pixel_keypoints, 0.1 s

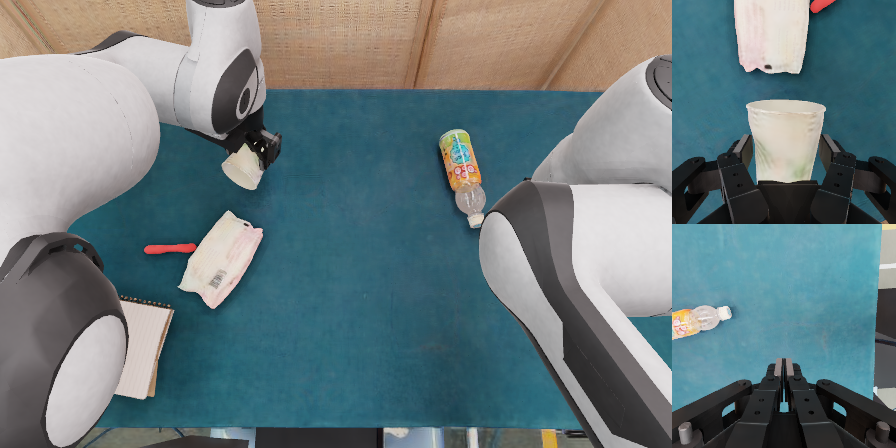R 237 26 606, 0 35 94, -9 93 -35, 2. L -159 -124 832, -7 45 89, -89 -43 15, 60. Camera 868, 1 -36 -93

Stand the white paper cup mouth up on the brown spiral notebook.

R720478500679521499680540501 L403335498394391497428416497
